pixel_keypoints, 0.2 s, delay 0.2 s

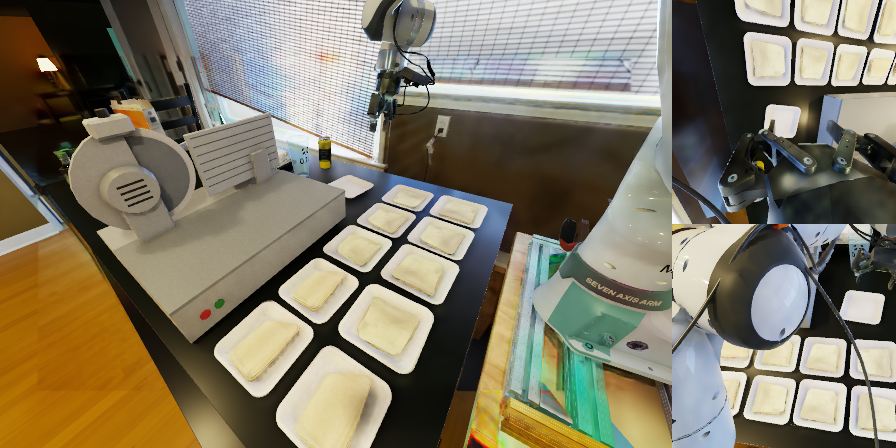R 143 -302 801, -11 90 42, -59 28 -76, 88. Camera 473, -4 -80 -59

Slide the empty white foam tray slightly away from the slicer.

R553297470554359476538361476
